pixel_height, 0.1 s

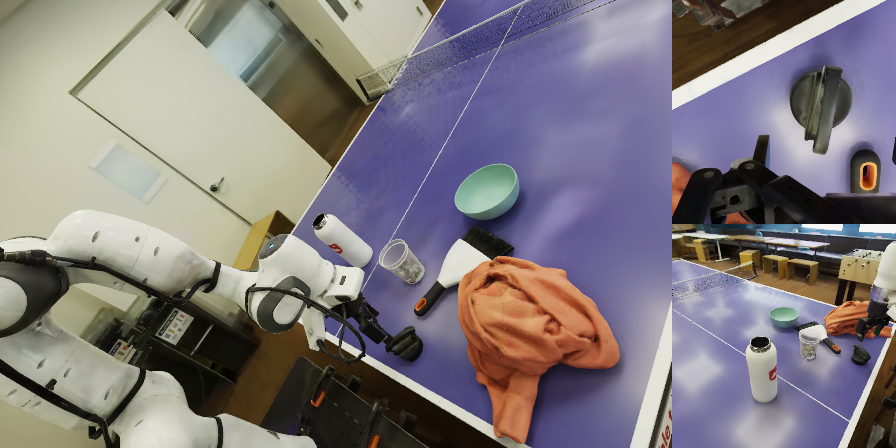R -398 598 521, 0 100 -1, -34 1 94, 88. Camera 718, -41 45 79, 74 68 0

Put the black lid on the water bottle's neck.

R385327112501503500500
